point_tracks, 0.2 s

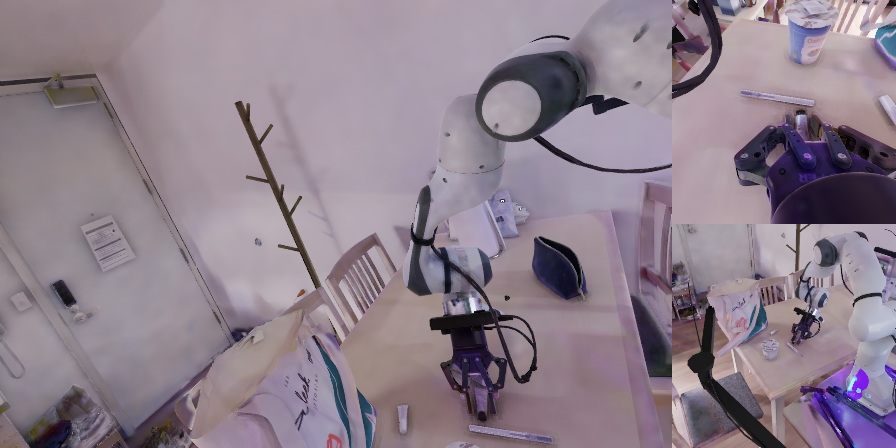R 299 376 698, 3 89 -46, -88 24 42, 39. Camera 624, -36 -90 -23
0: (469.7, 345.8, 0.753)
1: (497.4, 407.1, 0.686)
2: (466.9, 407.7, 0.710)

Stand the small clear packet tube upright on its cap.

0: (469.6, 345.2, 0.752)
1: (497.4, 406.6, 0.685)
2: (466.7, 407.1, 0.709)
